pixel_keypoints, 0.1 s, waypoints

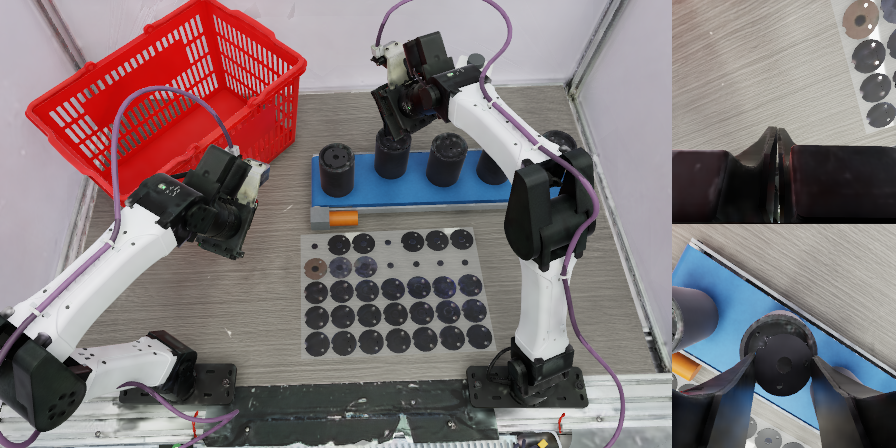R 122 -193 1009, -34 -7 94, 83 -50 26, 44. L -170 41 877, 16 12 98, 93 31 -19, 0. Camera 945, -2 -50 -87

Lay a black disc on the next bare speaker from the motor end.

R589349511547370510571351509 L373527501407538500396533501
